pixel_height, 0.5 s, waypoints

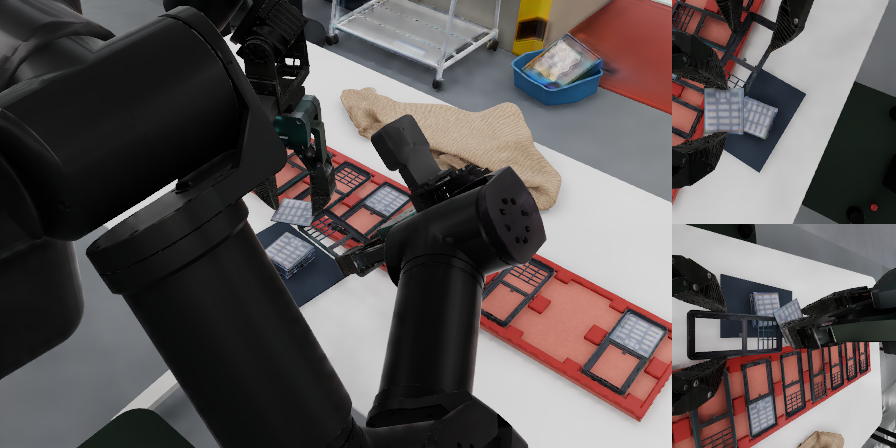R 30 702 728, -47 71 52, 74 0 67, 54. L -54 680 788, 7 100 -3, -95 7 31, 51. Camera 763, 0 67 74, 100 0 0

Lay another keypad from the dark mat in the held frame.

R346243061501500500486 L301203083505534507495
